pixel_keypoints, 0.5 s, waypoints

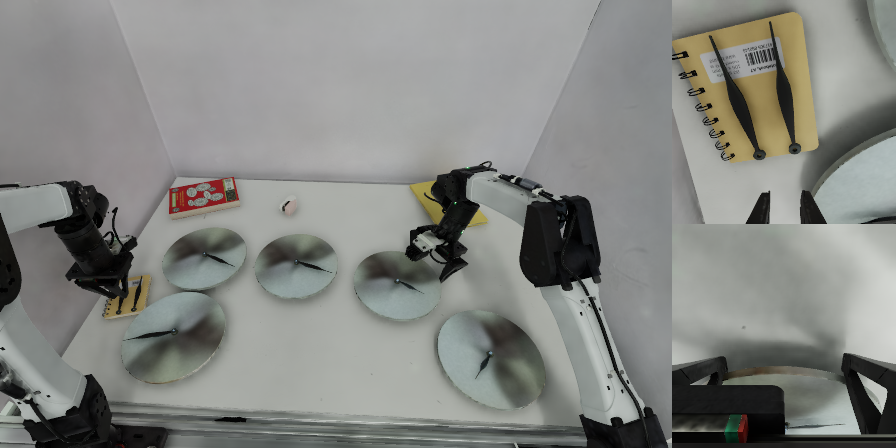R 227 103 869, -34 81 48, 56 58 -59, 96. L -462 145 742, 1 76 65, 100 -2 0, 20. Camera 691, 1 -73 -69

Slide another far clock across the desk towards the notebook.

R594524445554565443591610441 L251554505285611509269613504
